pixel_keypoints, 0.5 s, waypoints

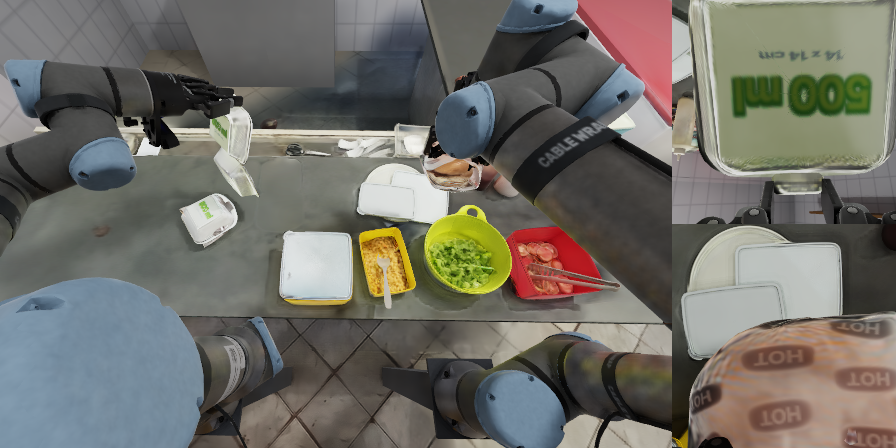R 257 -128 611, 0 46 89, 97 21 -11, 73. L -228 -279 590, 65 -30 70, -67 -65 36, 35. Camera 762, 0 -46 -89

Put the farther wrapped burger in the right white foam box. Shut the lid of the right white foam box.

R591357502555409505595426497 L306334477365308442376326444
